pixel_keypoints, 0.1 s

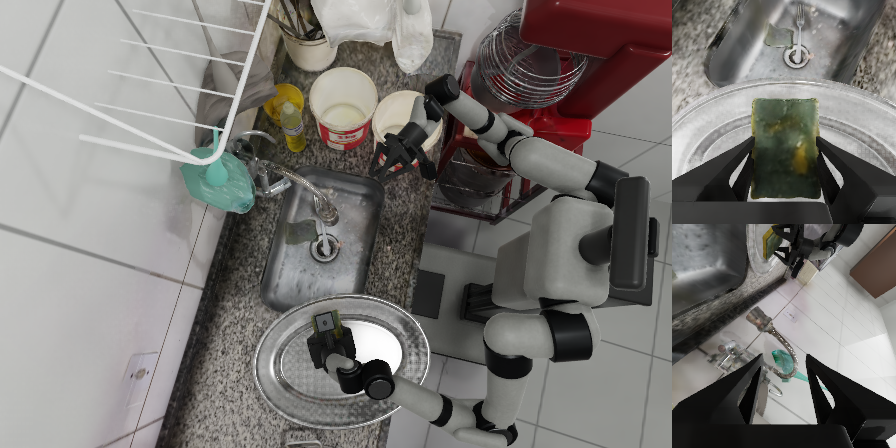R 95 -111 956, -67 74 3, 30 31 -90, 52. L -18 278 1094, -12 -31 94, 97 -24 5, 64. Camera 1197, -1 -25 -97

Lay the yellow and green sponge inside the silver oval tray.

R569400498532459505541470512 L502730511510681512482694512
